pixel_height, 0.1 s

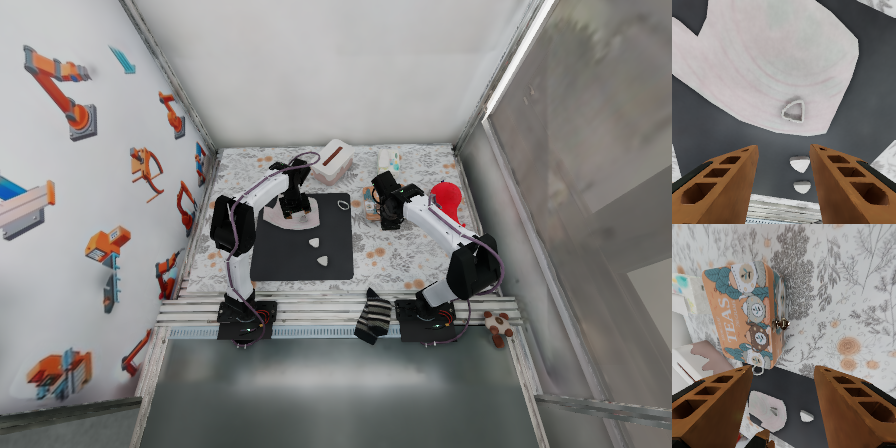R 170 814 480, 5 93 36, 7 36 -93, 59. L -161 875 525, 1 100 1, 95 -1 31, 49. Camera 954, -1 88 48, 100 2 0

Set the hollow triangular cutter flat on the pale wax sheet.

R387215140500500500501 L296215091498500501501
